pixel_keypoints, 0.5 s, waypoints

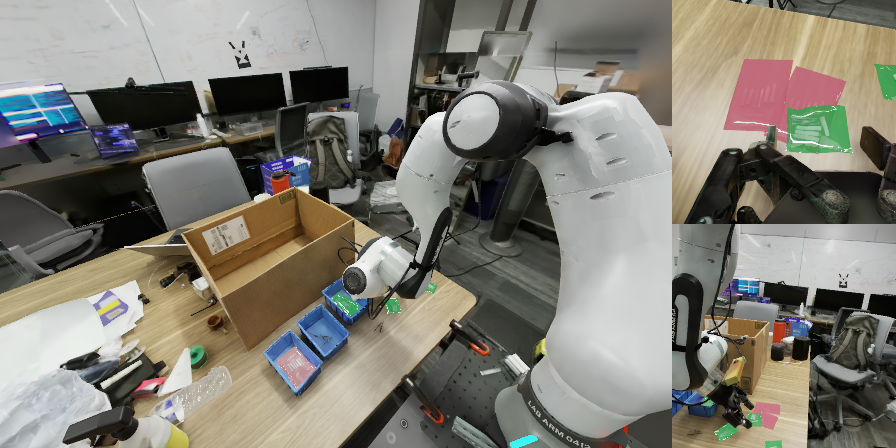R 201 216 904, 46 21 86, 79 33 -51, 75. Camera 738, -5 -81 -59

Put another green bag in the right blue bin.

R544588503545581499565596504
